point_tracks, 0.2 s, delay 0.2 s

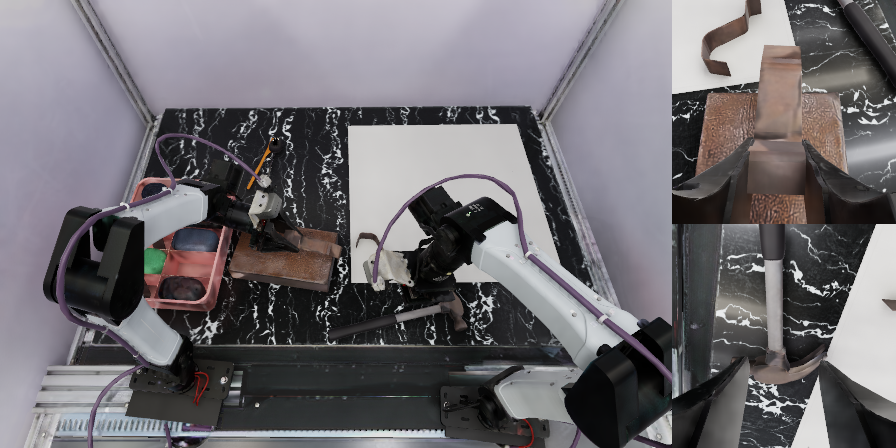R 163 125 757, -32 54 78, -22 -84 50, 47. L -85 35 838, 94 29 15, -18 85 -50, 29. Camera 852, -1 -51 -86
0: (456.3, 259.8, 0.664)
1: (427.4, 306.2, 0.740)
2: (415.8, 273.6, 0.774)
10: (239.8, 224.4, 0.819)
11: (293.0, 251.1, 0.825)
12: (298.3, 230.8, 0.850)

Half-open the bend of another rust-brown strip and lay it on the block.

0: (460.6, 276.2, 0.716)
1: (433.1, 317.9, 0.793)
2: (422.1, 286.6, 0.827)
10: (241.4, 229.5, 0.845)
11: (294.5, 249.4, 0.859)
12: (296.6, 241.2, 0.869)
